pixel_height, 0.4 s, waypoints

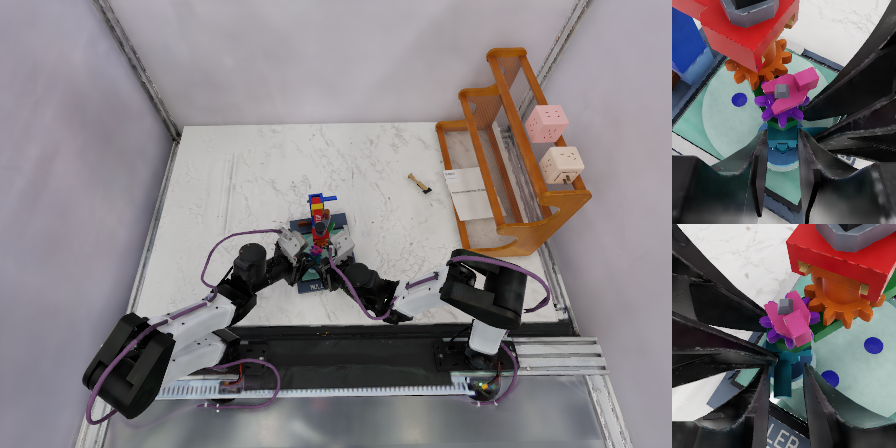R -50 880 389, -65 26 71, 76 15 64, 22. L -79 869 399, 74 32 59, 63 -1 -78, 20. Camera 953, -1 87 50, 100 1 0

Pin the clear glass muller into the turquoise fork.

R321265070499499500501 L308257085501498501480
